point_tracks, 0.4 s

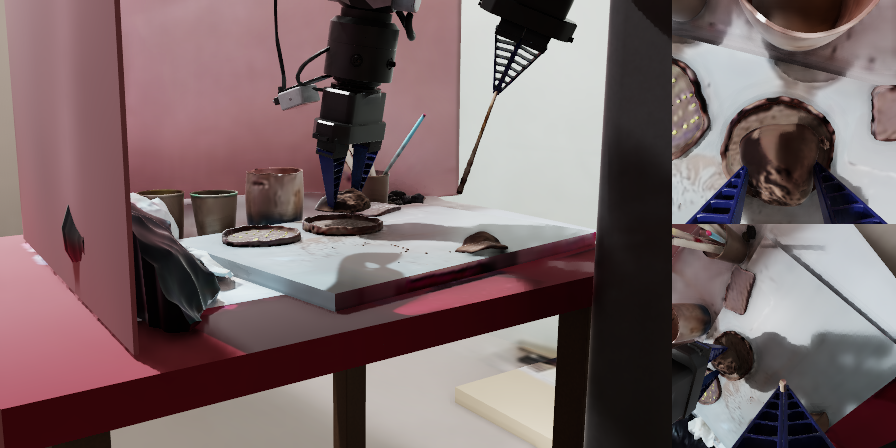R 212 -179 1011, -32 83 47, 92 39 -7, 3. L 9 -35 1033, -16 94 30, 55 -17 82, 53. Camera 215, 0 -98 -18
0: (539.5, -1.8, 0.955)
1: (490.7, 83.3, 1.012)
2: (506.8, 89.9, 1.010)
10: (358.0, 108.7, 0.997)
11: (357.1, 193.7, 1.063)
12: (327.3, 201.3, 1.003)

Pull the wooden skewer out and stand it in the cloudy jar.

0: (538.4, -15.8, 0.975)
1: (468.0, 47.4, 1.041)
2: (478.2, 52.2, 1.053)
10: (356.5, 116.5, 1.001)
11: (347.9, 203.0, 1.050)
12: (333.7, 206.5, 1.022)
